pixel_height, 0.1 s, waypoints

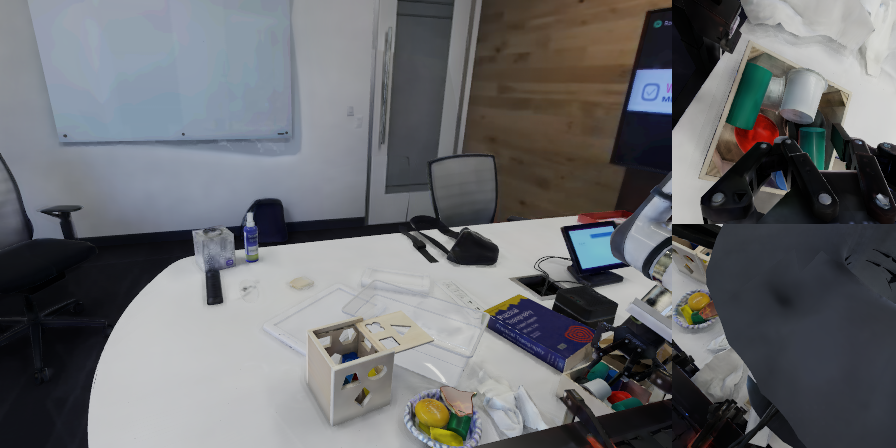R 594 583 674, -48 88 0, -64 -35 69, 41. Camera 661, 1 35 94, 100 -3 0

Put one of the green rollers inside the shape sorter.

R599376069501502499499
